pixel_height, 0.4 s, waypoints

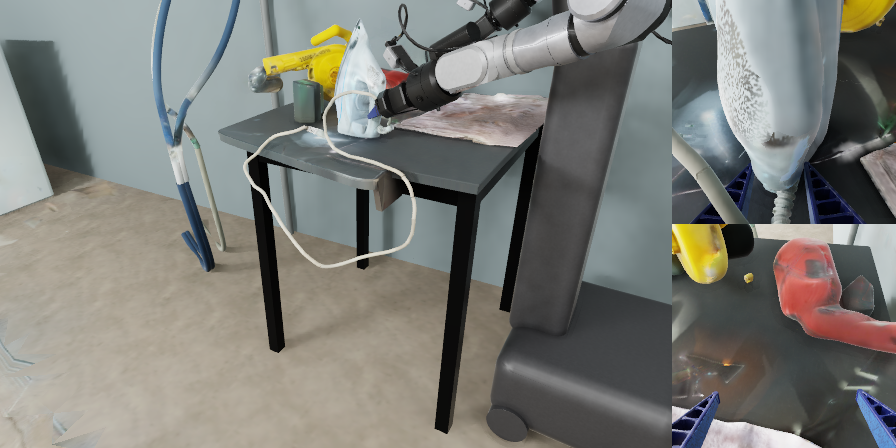R 308 231 1416, -73 60 32, 42 2 91, 103. L 86 297 1088, -53 43 73, 81 0 59, 39. Camera 357, -1 47 88, 100 3 0

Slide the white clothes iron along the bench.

L375109065502501501461
